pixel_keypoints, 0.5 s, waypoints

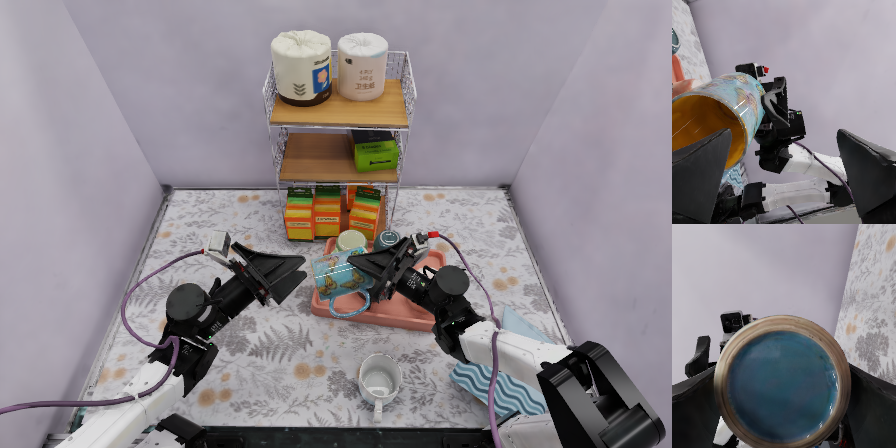R 40 89 734, -80 -50 33, 4 51 86, 86. L -71 79 655, 72 -62 32, 5 -41 -91, 90. Camera 862, 0 -64 -77

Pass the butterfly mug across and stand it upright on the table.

R572606475524541481520558440 L410631496461548490464573494
